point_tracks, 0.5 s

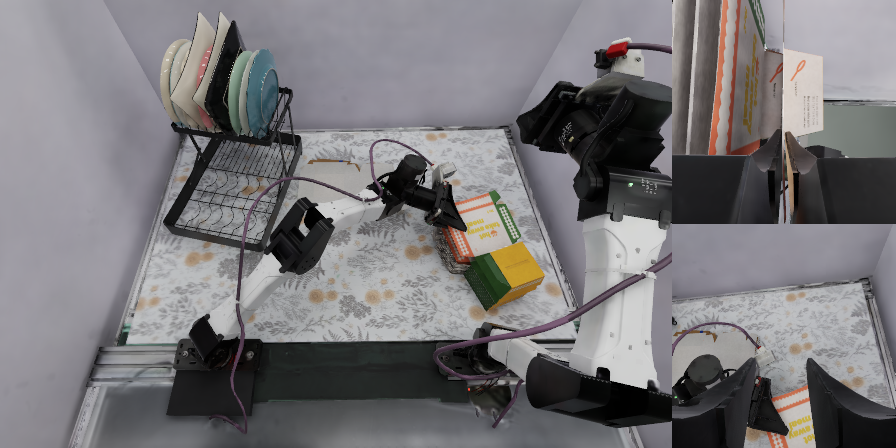R 353 -187 599, -3 -72 70, 99 9 13, 39. L 314 4 840, 95 33 0, 11 -31 -94, 2. Camera 849, -2 -52 -86
0: (569.8, 157.8, 0.516)
1: (520.0, 116.3, 0.596)
2: (550.6, 120.5, 0.603)
10: (416.9, 209.9, 0.840)
11: (464.7, 224.3, 0.830)
12: (460.6, 227.0, 0.850)

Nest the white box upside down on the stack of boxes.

0: (569.7, 157.8, 0.516)
1: (520.0, 116.4, 0.596)
2: (550.4, 120.5, 0.603)
10: (417.0, 209.6, 0.838)
11: (465.6, 223.5, 0.825)
12: (460.0, 227.2, 0.853)
